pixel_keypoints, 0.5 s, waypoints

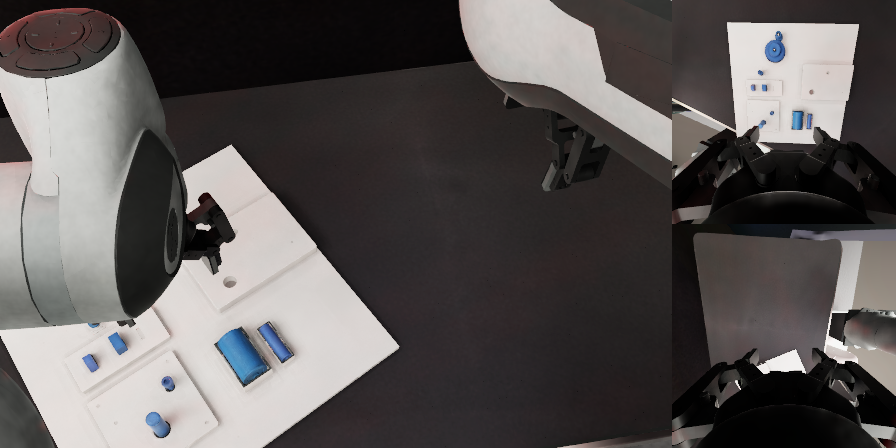R 176 -74 609, 1 50 87, 23 84 -49, 85. L -161 63 666, -2 51 86, 80 -52 32, 85. Camera 797, 0 -52 -85

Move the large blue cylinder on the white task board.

R737227500676306502722450498 L309513496385565494290652496
